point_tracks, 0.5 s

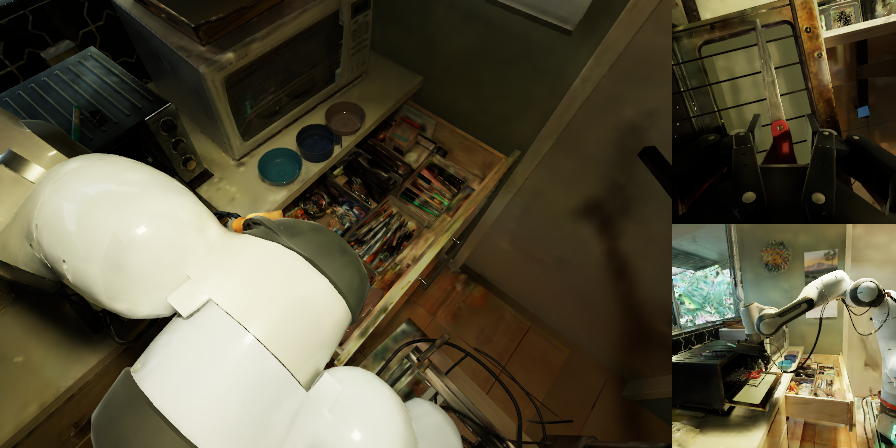R -402 -2 739, 17 37 91, 57 72 -40, 46. Camera 1027, -1 -49 -87
0: (91.8, 197.0, 0.629)
1: (132.5, 211.7, 0.752)
2: (143.9, 234.8, 0.726)

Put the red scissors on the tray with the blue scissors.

0: (90.9, 197.2, 0.630)
1: (135.6, 219.6, 0.744)
2: (139.1, 226.8, 0.736)
